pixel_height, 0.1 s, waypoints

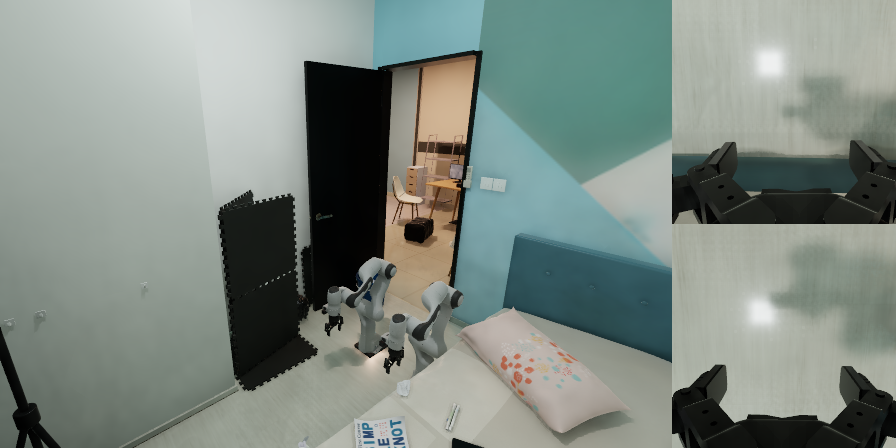R -12 1342 1832, 0 100 2, 76 -1 65, 85. L 318 1298 1450, -3 100 1, 75 2 66, 85. Camera 1653, 0 30 95, 100 0 0

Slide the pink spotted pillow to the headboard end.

L403349501497478487500
